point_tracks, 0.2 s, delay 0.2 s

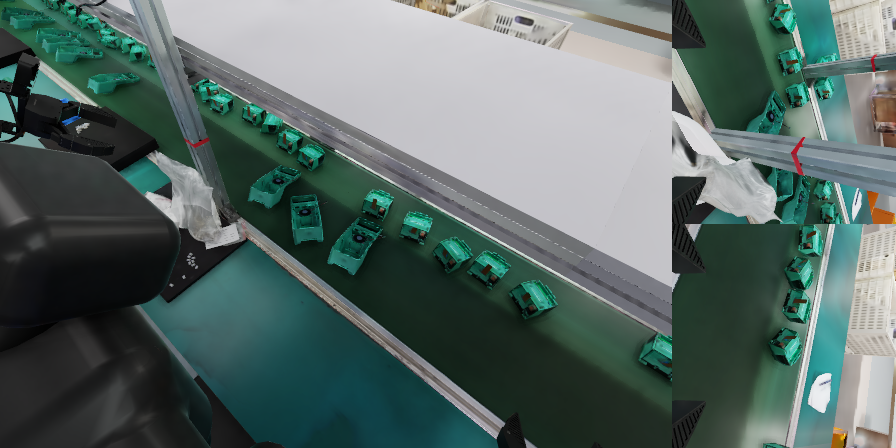R 337 318 541, 30 -26 92, 94 27 -23, 108. L -509 -205 817, 76 16 63, 34 72 -61, 108. Camera 764, 0 -62 -78
0: (576.1, 501.0, 0.430)
1: (507.0, 409.1, 0.555)
2: (594.1, 441.7, 0.526)
10: (59.3, 120.5, 0.742)
11: (122.1, 154.2, 0.779)
12: (123.9, 123.9, 0.856)

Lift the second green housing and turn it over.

10: (76.1, 130.1, 0.734)
11: (138.3, 163.2, 0.766)
12: (140.8, 129.7, 0.841)
